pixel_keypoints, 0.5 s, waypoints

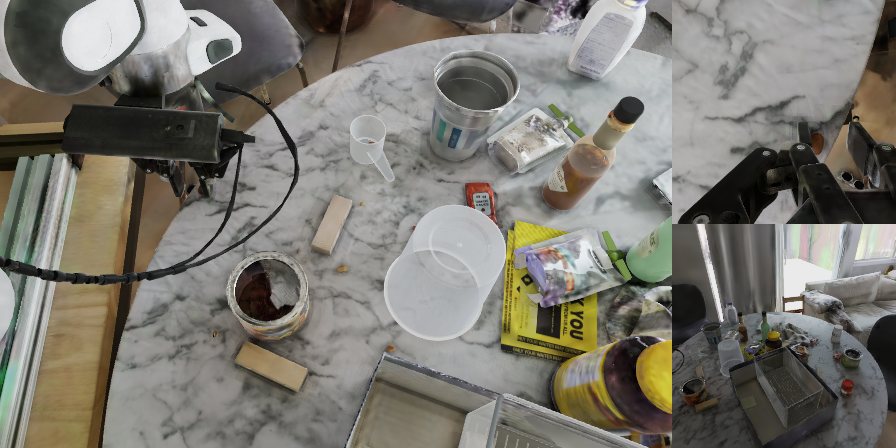R -180 -47 613, 0 61 79, -100 -6 4, 29. Camera 549, 0 -45 -90

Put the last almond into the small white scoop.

R342335513382447512348444511
